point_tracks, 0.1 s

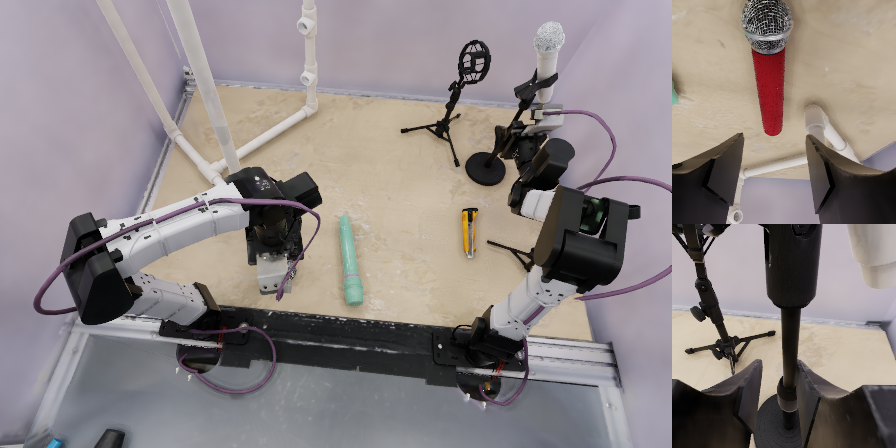R 416 -234 915, -7 -88 47, 100 -4 6, 31. L -131 20 816, -5 38 92, -98 14 -11, 56. Camera 869, 2 -46 -89
0: (520.9, 167.8, 0.858)
1: (496.0, 128.5, 0.914)
2: (516.3, 127.9, 0.917)
10: (269.5, 210.4, 0.705)
11: (258.2, 235.8, 0.812)
12: (293.1, 231.0, 0.820)

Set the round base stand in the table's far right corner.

0: (523.4, 164.4, 0.855)
1: (499.3, 125.1, 0.911)
2: (519.3, 124.7, 0.913)
10: (269.3, 210.5, 0.705)
11: (258.1, 235.8, 0.812)
12: (293.0, 231.0, 0.820)
